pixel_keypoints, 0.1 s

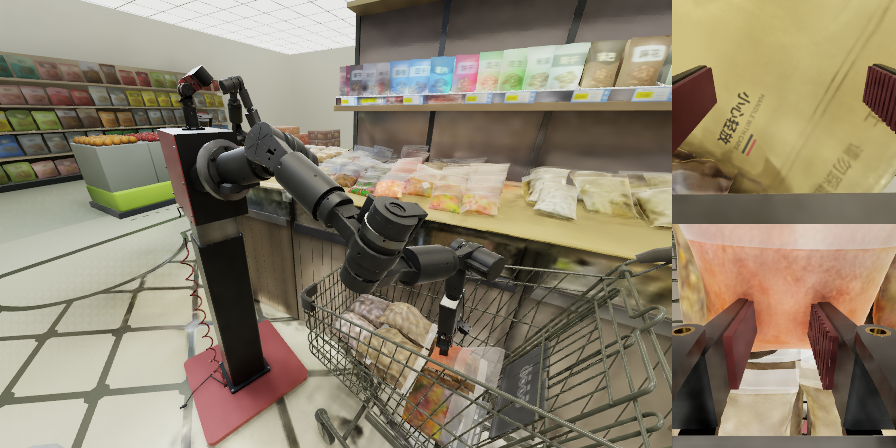R 330 384 771, 10 89 44, -62 40 -68, 30. L -397 -417 1467, 24 81 53, -4 55 -83, 86. Camera 360, 0 -91 -40

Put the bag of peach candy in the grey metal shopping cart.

R611652509609691494607698521 L423360500
